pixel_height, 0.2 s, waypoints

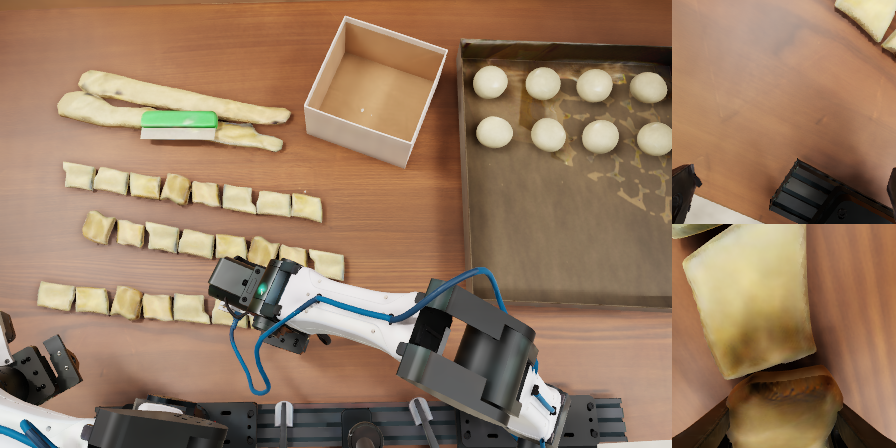R -66 902 115, 1 100 0, 32 0 95, 44. L -406 791 22, -8 98 17, 86 -1 51, 94. Camera 919, -1 96 29, 100 1 0

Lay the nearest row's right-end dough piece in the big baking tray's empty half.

R295318049503500505498 L038380128500500500500
